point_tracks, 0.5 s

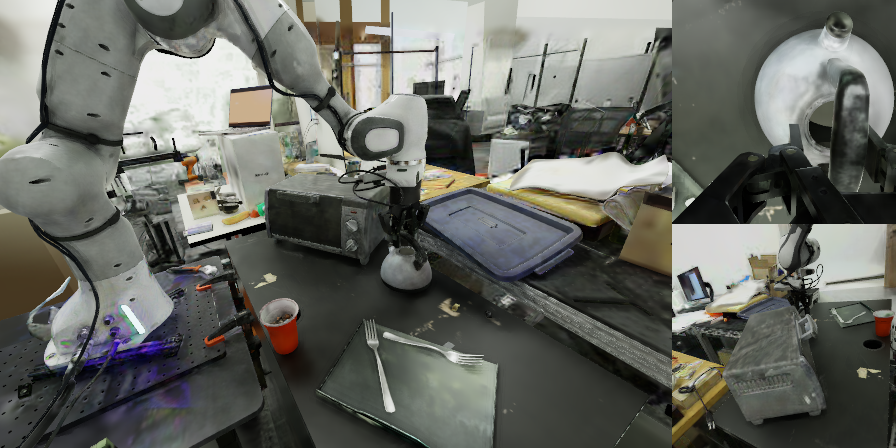R 176 44 724, 7 91 41, 92 -22 33, 42. Camera 485, -8 -90 -42
0: (404.8, 197.1, 0.674)
1: (393.5, 243.8, 0.713)
2: (413.3, 237.9, 0.734)

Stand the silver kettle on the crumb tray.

0: (407.3, 198.1, 0.678)
1: (402.8, 242.2, 0.725)
2: (409.2, 240.3, 0.732)
